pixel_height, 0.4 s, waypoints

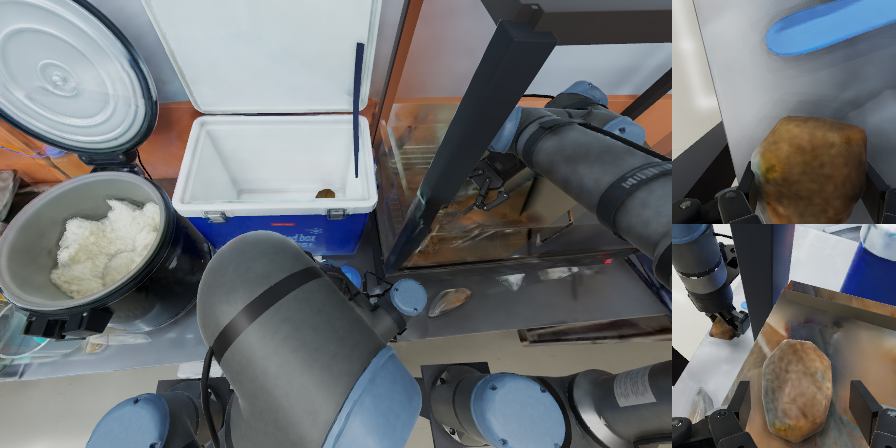R 311 589 382, -58 76 -29, -46 -1 89, 68. L 173 904 147, 0 100 0, 5 0 100, 65. Camera 942, 2 88 47, 100 -3 0

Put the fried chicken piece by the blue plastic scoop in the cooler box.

R455201352500500500499 L385320045500500500494
